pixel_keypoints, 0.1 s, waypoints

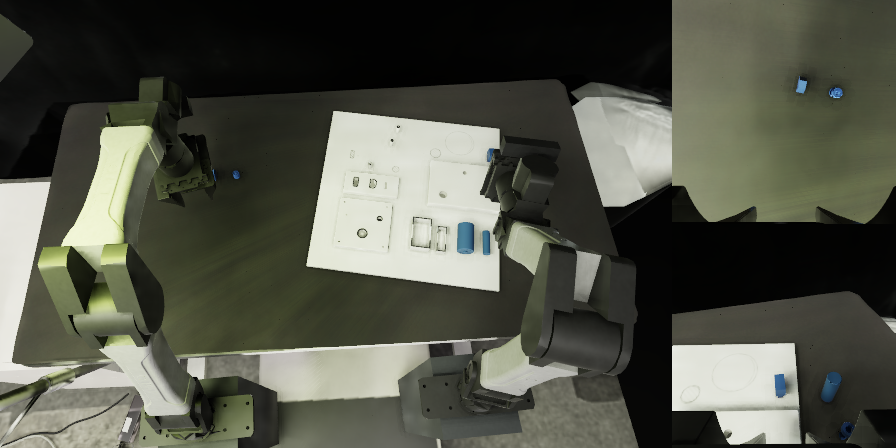R 334 -98 931, 14 -63 76, 99 14 -7, 35. L -262 -46 848, -3 20 98, 96 -25 8, 51. Camera 877, -1 -40 -92

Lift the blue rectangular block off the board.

R668473506645416504674422503 L342436500379457500344469501
